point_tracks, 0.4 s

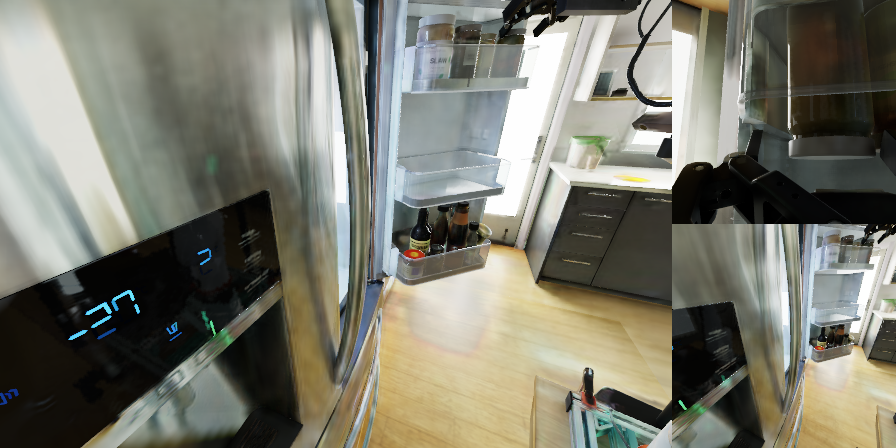R 449 -467 664, -7 14 99, -99 7 -8, 84. Camera 607, -3 -90 -43
0: (561.8, -15.0, 0.545)
1: (537.8, 34.1, 0.668)
2: (498.0, 34.6, 0.659)

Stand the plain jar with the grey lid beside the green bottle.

0: (555.5, -6.7, 0.568)
1: (535.5, 38.9, 0.689)
2: (496.1, 40.2, 0.685)
